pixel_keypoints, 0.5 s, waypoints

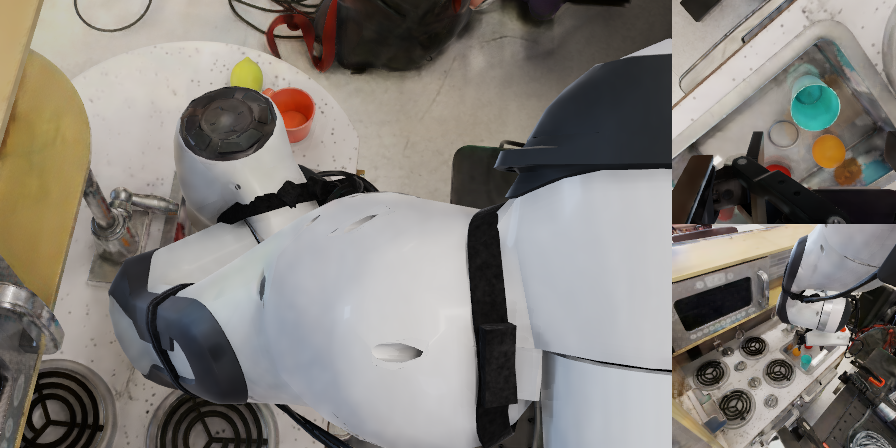R -82 73 972, 0 44 90, -71 64 -31, 88. Camera 970, 0 -43 -90

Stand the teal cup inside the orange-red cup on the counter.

R411553512460572511377673512
